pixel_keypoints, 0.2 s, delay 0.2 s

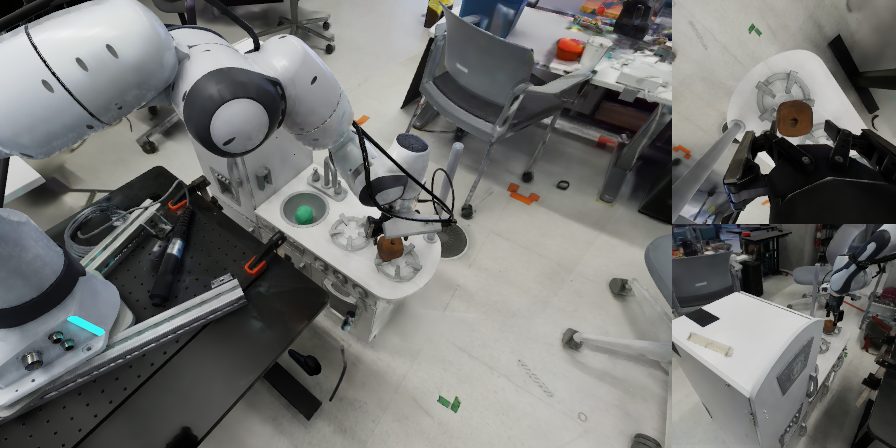R 151 47 1001, -2 63 78, -98 13 -13, 84. Camera 900, 0 -62 -78

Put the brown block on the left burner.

R560495531570530528539539529
